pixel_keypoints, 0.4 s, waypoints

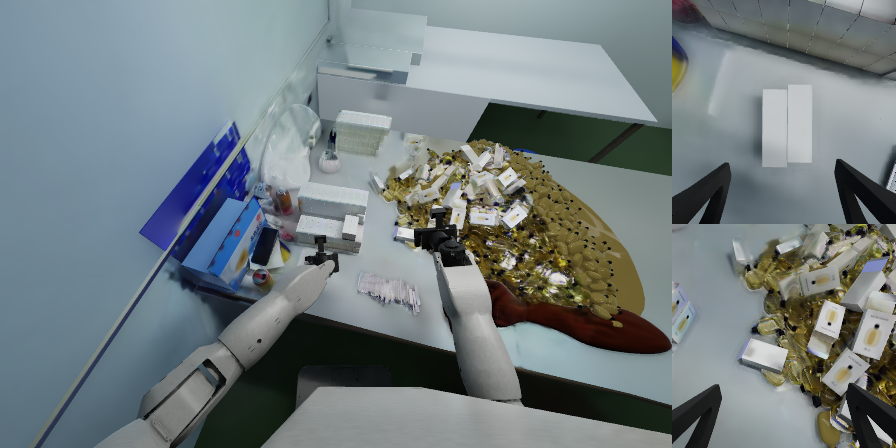R 339 20 853, 8 -33 94, 99 -10 -12, 89. L -54 155 926, -5 14 99, 100 -7 6, 76. Base. Camera 999, 1 -53 -85

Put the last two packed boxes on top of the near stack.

L487563518500560515474562515 B500500500
